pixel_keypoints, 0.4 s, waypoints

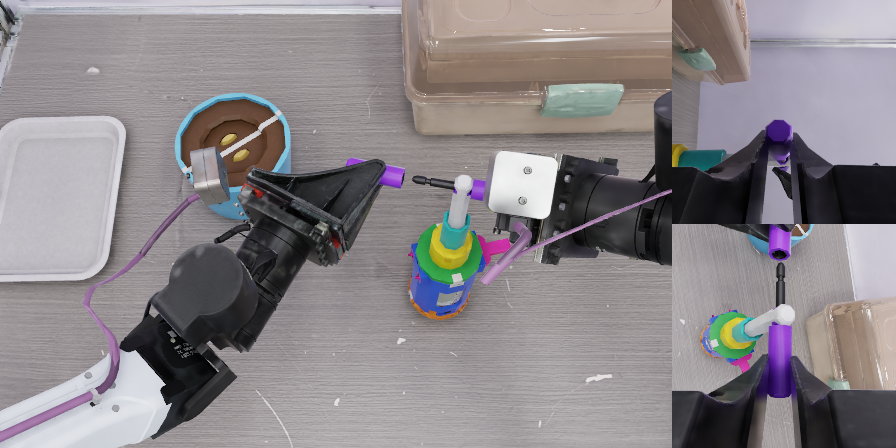R 152 -25 626, -72 -18 67, 17 -98 -9, 18. L 29 -46 658, 51 -81 29, -9 -38 -92, 18. Camera 856, -4 -42 -90

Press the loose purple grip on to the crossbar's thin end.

R808494500668479499674437501 L462586499529415506530431486
